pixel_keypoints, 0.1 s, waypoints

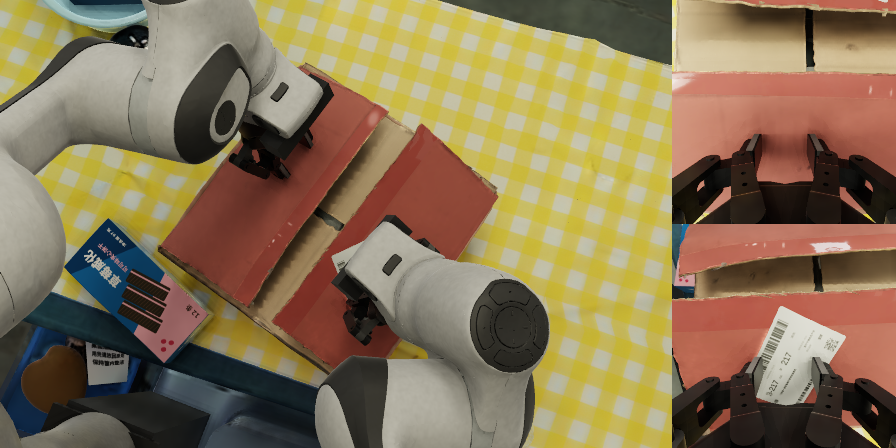R 42 73 865, -28 -2 96, 63 -76 17, 45. L -57 -90 907, 24 37 90, -58 80 -18, 41. Camera 1102, 0 -20 -98

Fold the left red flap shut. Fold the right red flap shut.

R562585526511601523543547523 L431339515451439512479383511
